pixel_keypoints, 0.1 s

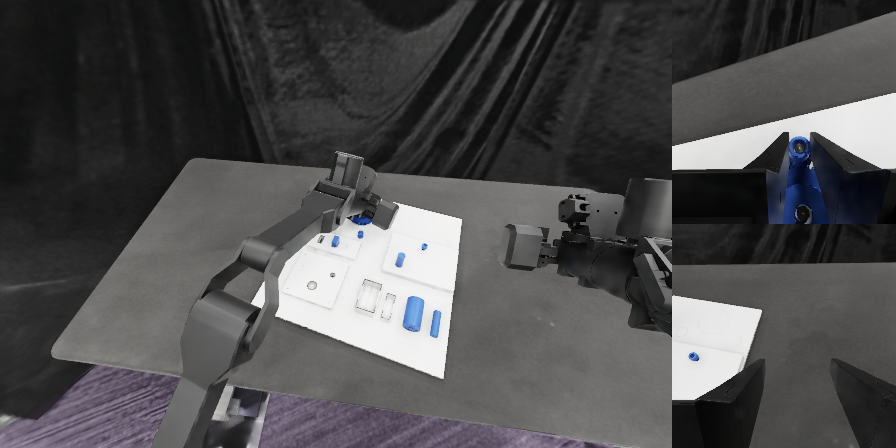R 341 31 467, 13 -16 98, 99 11 -11, 46. L 85 -62 724, 48 -14 87, 81 44 -38, 12. Camera 555, -1 -64 -77

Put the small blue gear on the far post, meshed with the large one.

R763560500683524501729532500 L512471506537468508530463501
